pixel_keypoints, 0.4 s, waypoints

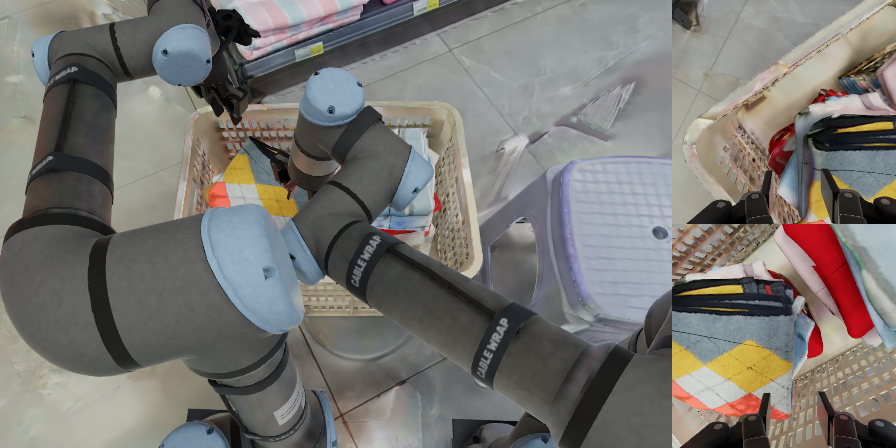R -62 -43 858, -19 37 91, 82 57 -6, 42. L -212 -215 927, 9 45 89, 83 45 -31, 42. Camera 1164, -1 -40 -92

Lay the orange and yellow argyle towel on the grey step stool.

R474455588449474576473504579 L391300561415369558395350554
